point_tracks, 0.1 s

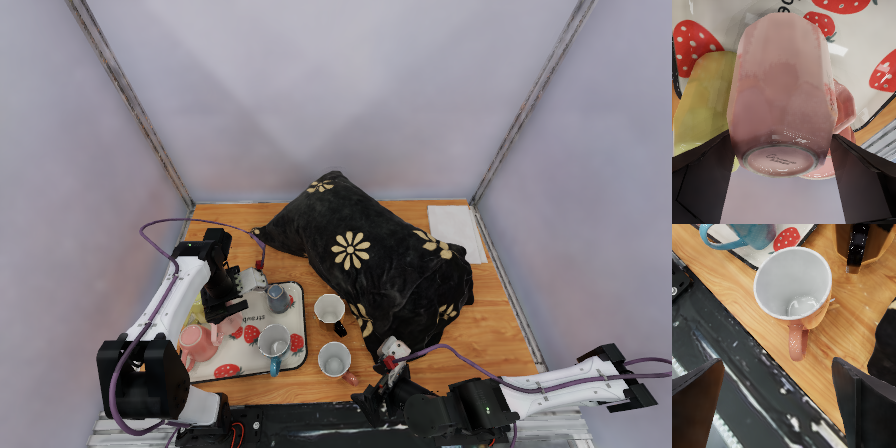R 67 349 654, -74 -14 66, 64 -44 62, 79. L -317 223 791, -1 62 79, 39 73 -57, 70. Camera 891, 1 -62 -79
0: (415.9, 411.8, 0.575)
1: (352.8, 399.5, 0.624)
2: (378.6, 365.0, 0.685)
10: (202.0, 287.3, 0.696)
11: (220.3, 322.9, 0.765)
12: (215.0, 292.9, 0.816)

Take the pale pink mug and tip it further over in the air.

0: (416.3, 378.1, 0.575)
1: (350.6, 368.6, 0.604)
2: (374.2, 339.4, 0.680)
10: (184.6, 282.7, 0.628)
11: (212.3, 307.5, 0.720)
12: (208.0, 290.1, 0.743)
